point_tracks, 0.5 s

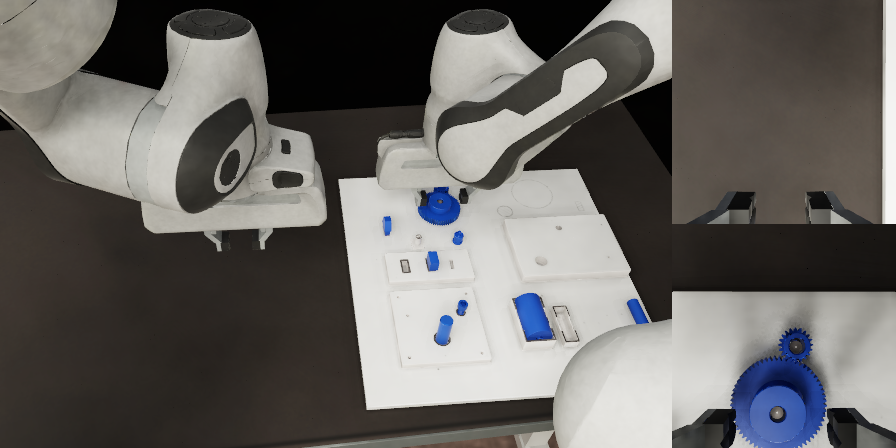R 156 -40 944, -2 68 74, 100 -6 7, 51. L -112 19 762, -2 67 74, 100 -5 7, 27. Camera 708, 2 -67 -74
0: (455.8, 132.7, 0.856)
1: (419.1, 198.2, 0.942)
2: (467.3, 195.6, 0.947)
10: (230.4, 164.5, 0.674)
11: (260.8, 239.3, 0.764)
12: (220.8, 241.2, 0.761)

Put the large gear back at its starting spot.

0: (454.4, 138.0, 0.863)
1: (417.5, 202.1, 0.949)
2: (465.5, 199.8, 0.954)
10: (230.5, 164.5, 0.674)
11: (261.2, 239.2, 0.764)
12: (220.5, 241.2, 0.761)
